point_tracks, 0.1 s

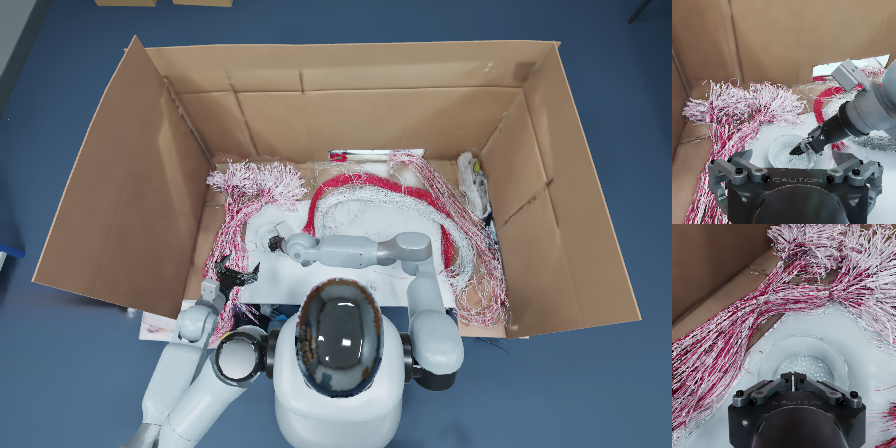R -255 60 1410, -49 -6 87, 76 -52 39, 4. L -302 113 1206, 25 -53 81, 95 29 -11, 101. Camera 1393, 0 -36 -93
0: (281.9, 242.5, 1.305)
1: (268.3, 241.0, 1.405)
2: (273.4, 237.7, 1.415)
10: (228.4, 281.4, 1.109)
11: (262.8, 263.1, 1.200)
12: (229.4, 252.4, 1.213)

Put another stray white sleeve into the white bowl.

0: (280.6, 242.5, 1.323)
1: (267.8, 240.8, 1.424)
2: (272.3, 237.9, 1.432)
